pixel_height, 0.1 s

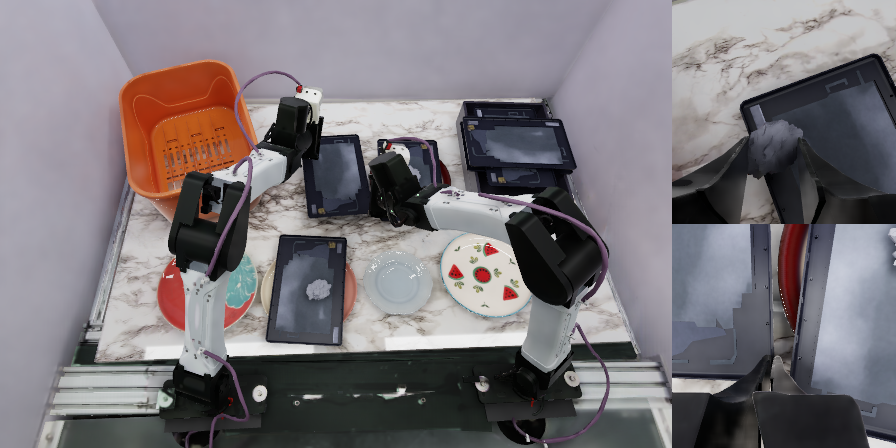R 93 805 509, -22 70 68, 97 20 11, 3. L -66 768 669, 21 52 83, 97 0 -24, 37. Camera 851, 0 87 49, 100 0 0

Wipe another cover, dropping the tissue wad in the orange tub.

R373204046500499501497 L308141083500500500494
